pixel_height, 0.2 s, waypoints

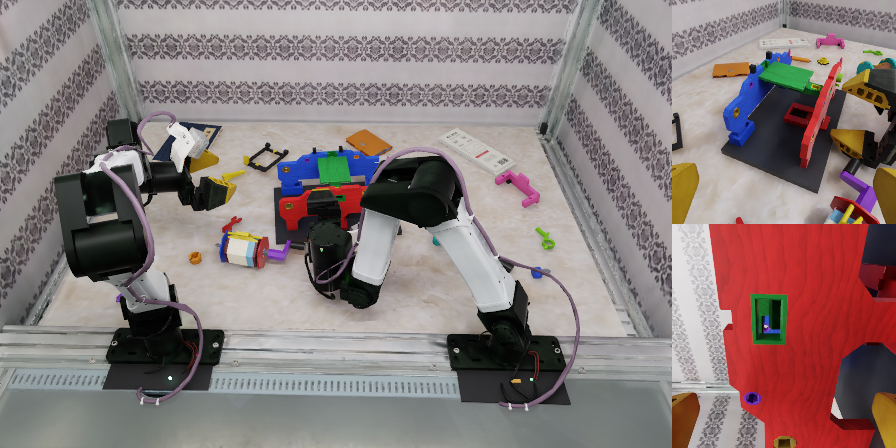R -31 733 809, -10 2 99, 3 100 -2, 93. L -221 631 807, 84 29 46, 48 0 -88, 92. Camera 820, 0 69 73, 100 0 0

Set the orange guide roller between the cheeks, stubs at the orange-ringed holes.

R323212096501502501501 L222174189500500500501
